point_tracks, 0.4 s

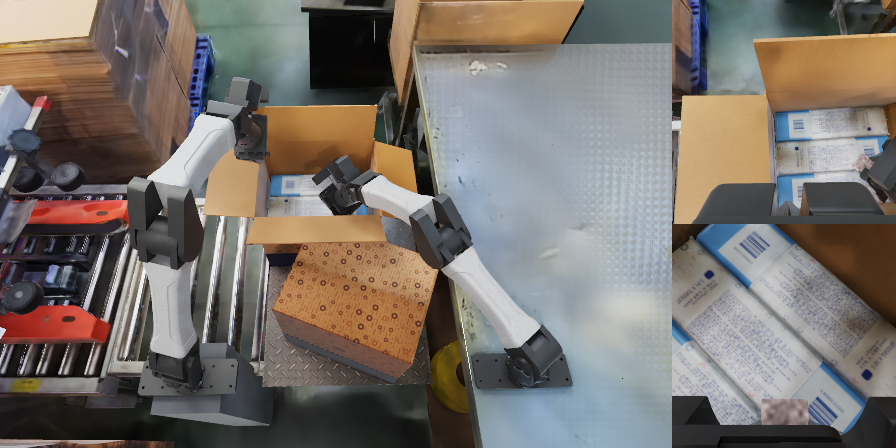R 20 -31 1195, -33 12 93, 71 -62 33, 43. L -192 -157 985, 4 -2 100, 100 1 -4, 0. Camera 1212, 0 -48 -88
0: (358.1, 207.7, 1.083)
1: (335.3, 220.3, 1.185)
2: (350.0, 207.5, 1.206)
10: (246.1, 153.5, 0.866)
11: (263.0, 160.9, 0.985)
12: (255.1, 160.9, 0.986)

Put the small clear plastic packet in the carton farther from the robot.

0: (355.6, 206.9, 1.091)
1: (331.9, 217.3, 1.191)
2: (345.3, 205.6, 1.211)
